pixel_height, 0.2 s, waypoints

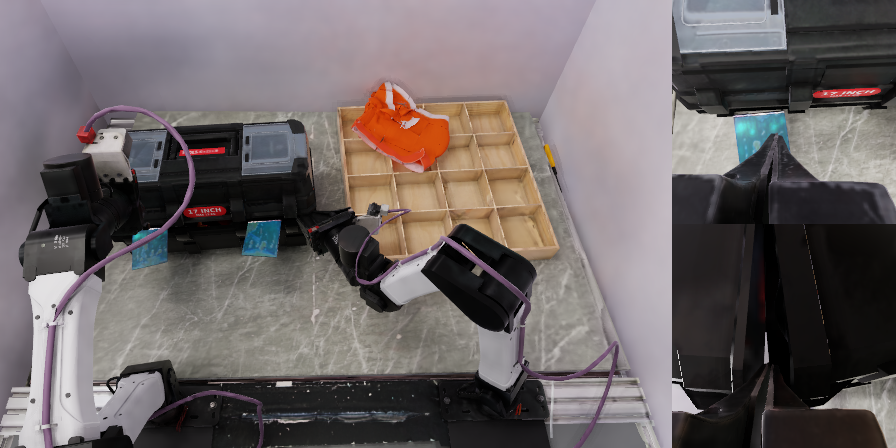R -52 820 527, -46 13 88, 10 99 -9, 3. L -318 682 445, -1 59 81, 100 -4 4, 0. Camera 949, 2 85 52, 100 -2 0

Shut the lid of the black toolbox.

R303214127506505508499 L120207294514503506500
